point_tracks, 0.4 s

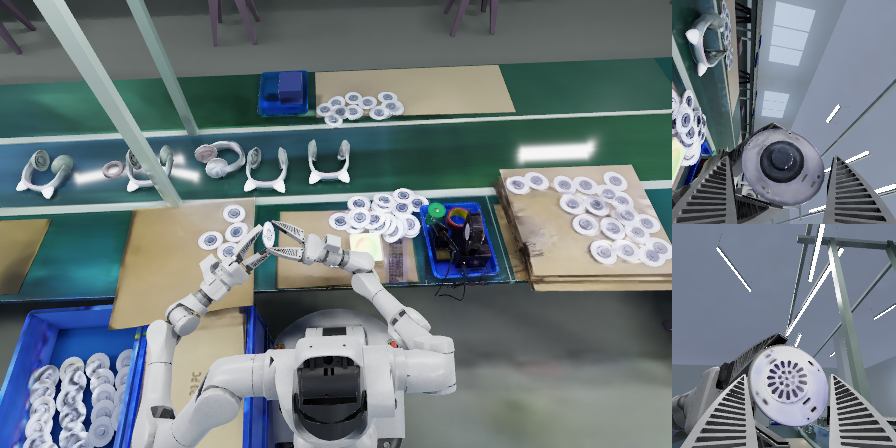R -199 40 1299, -86 -30 -41, 5 -85 52, 85. L -219 46 1285, 69 -68 25, -21 -52 -82, 109. Camera 1414, -3 -53 -85
0: (306.7, 247.2, 1.349)
1: (270.7, 251.4, 1.271)
2: (274.9, 222.5, 1.326)
10: (237.1, 265.8, 1.254)
11: (258.3, 228.1, 1.232)
12: (273.0, 248.5, 1.338)

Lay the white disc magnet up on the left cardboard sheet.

0: (306.6, 247.2, 1.348)
1: (270.7, 251.1, 1.272)
2: (274.9, 222.7, 1.326)
10: (236.9, 265.3, 1.253)
11: (259.7, 229.5, 1.240)
12: (271.6, 246.4, 1.327)
